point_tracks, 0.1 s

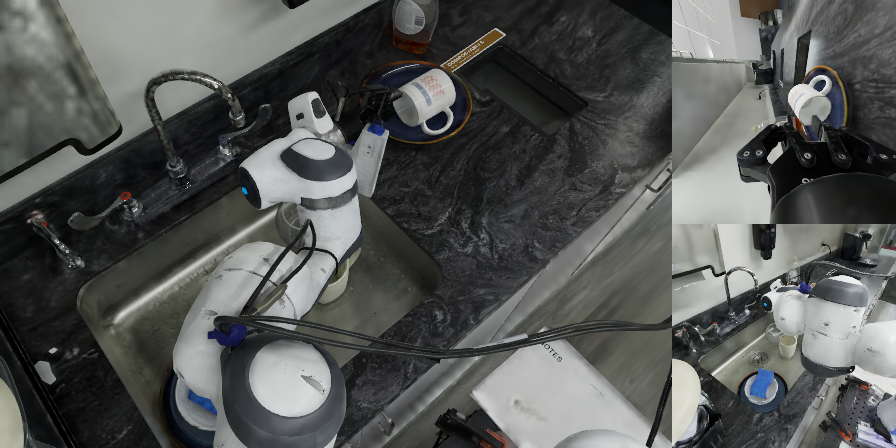R 103 -221 1005, 69 -49 54, -15 63 76, 40. Camera 855, 0 -51 -86
0: (348.3, 129.8, 0.940)
1: (396.1, 90.7, 0.982)
2: (388.6, 116.6, 1.028)

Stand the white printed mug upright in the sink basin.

0: (349.5, 129.3, 0.941)
1: (397.4, 90.3, 0.983)
2: (389.9, 116.4, 1.029)
